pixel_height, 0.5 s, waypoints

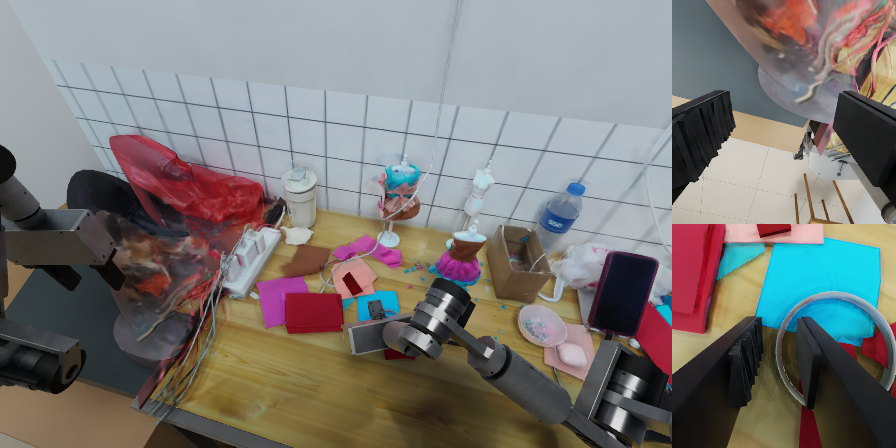R 78 631 346, -11 84 53, 98 0 20, 24. L -438 479 354, 0 100 8, 100 0 1, 72. Base. Camera 648, 0 69 73, 100 -1 0

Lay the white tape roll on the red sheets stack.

R370327017500500500476 L094280170500500500500 B500500500
